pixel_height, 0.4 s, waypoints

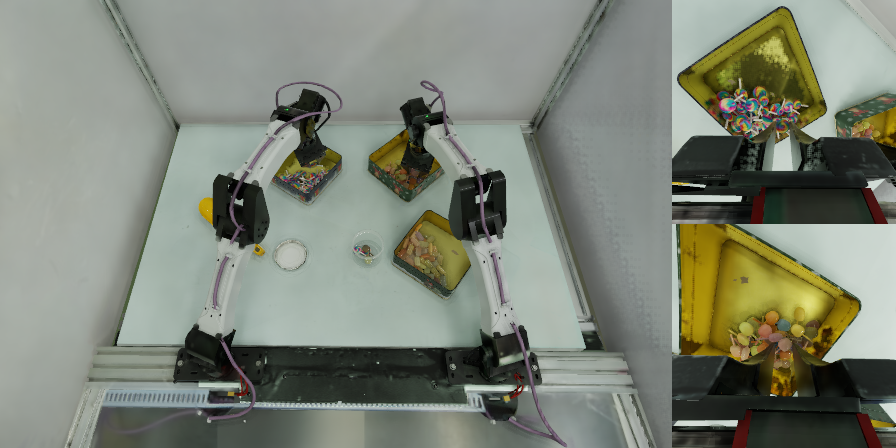R 205 909 716, 16 91 39, 92 1 -40, 29. L -89 860 718, -4 88 48, 90 -18 40, 21. Camera 951, -2 86 51, 100 3 0

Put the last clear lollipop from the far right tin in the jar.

R416171041499500500500 L312157105502500499479
